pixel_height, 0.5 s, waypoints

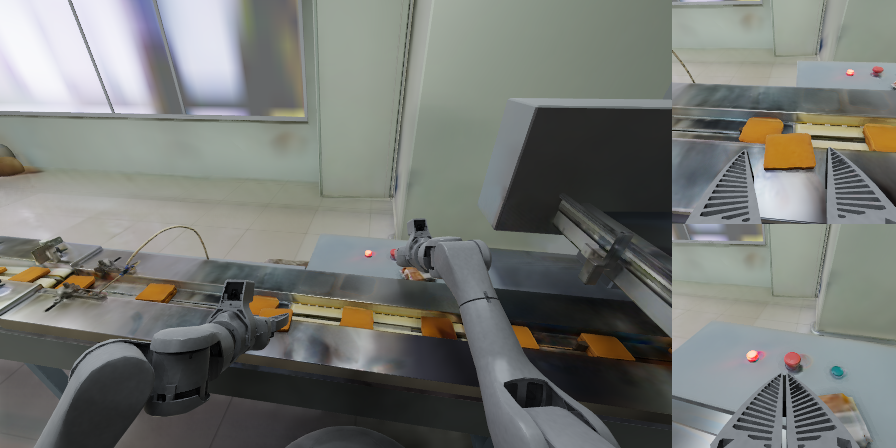R 211 538 730, -5 58 82, 100 0 6, 0. L -175 524 453, 4 64 77, 100 0 -4, 98. Base. Camera 640, 0 50 86, 100 0 0

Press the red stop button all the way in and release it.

R400253102500500500499 L264317116500500500501 B522487503
